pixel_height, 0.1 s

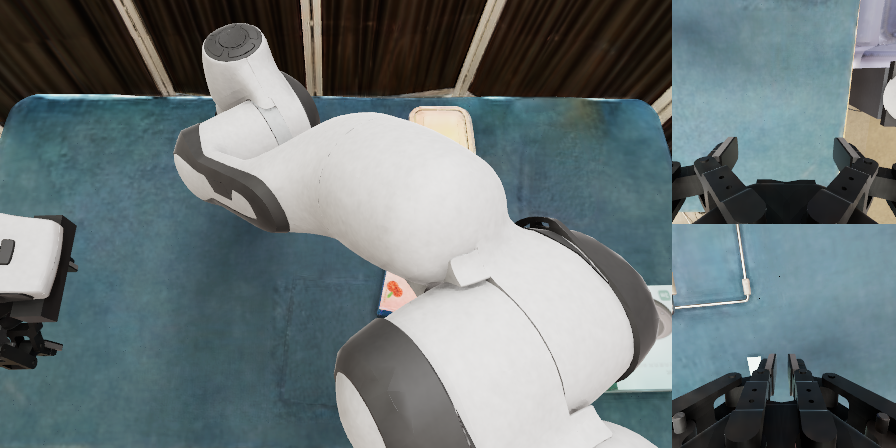R -130 760 409, -3 100 0, -19 0 -98, 12. L -318 542 119, 1 100 -1, 2 -1 -100, 85. Camera 855, 0 93 38, 100 0 0

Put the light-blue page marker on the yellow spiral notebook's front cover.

R246166094500487508529
